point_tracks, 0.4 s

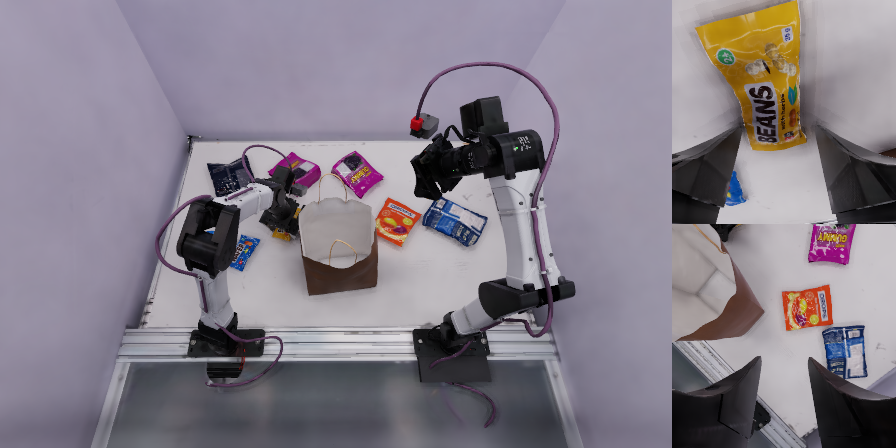R 199 -91 753, -50 1 87, 65 -65 38, 49. L -169 20 1079, 10 30 95, 91 36 -21, 80. Camera 969, 1 -49 -87
0: (468.5, 176.7, 0.649)
1: (415.3, 193.2, 0.740)
2: (432.2, 174.7, 0.766)
10: (273.7, 218.5, 0.965)
11: (297.7, 235.7, 1.068)
12: (270.8, 224.6, 1.089)

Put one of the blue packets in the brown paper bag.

0: (468.5, 176.7, 0.649)
1: (415.3, 193.2, 0.740)
2: (432.1, 174.7, 0.766)
10: (264.3, 209.2, 0.891)
11: (291.8, 228.5, 0.995)
12: (261.6, 216.1, 1.016)
